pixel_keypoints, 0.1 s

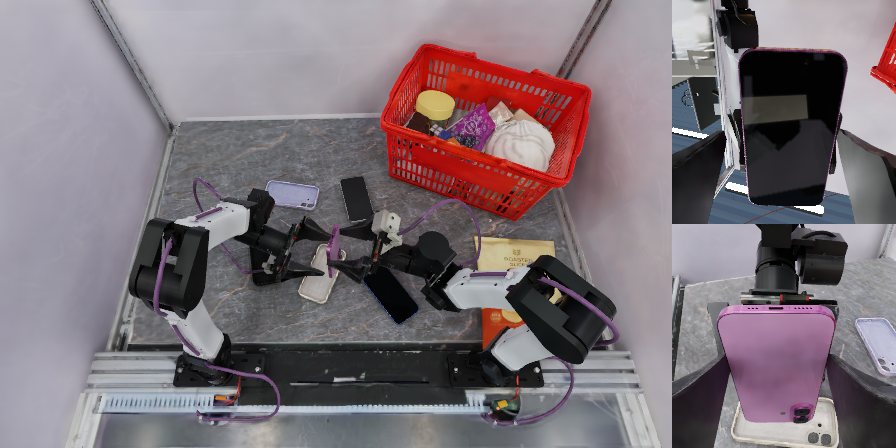R 4 48 854, -96 -27 6, 27 -84 47, 72. L -29 70 901, 90 40 17, 27 -82 50, 81. Camera 968, -3 -49 -87

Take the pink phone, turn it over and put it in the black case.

R557558500497559503507509497 L441514497498513499485576498
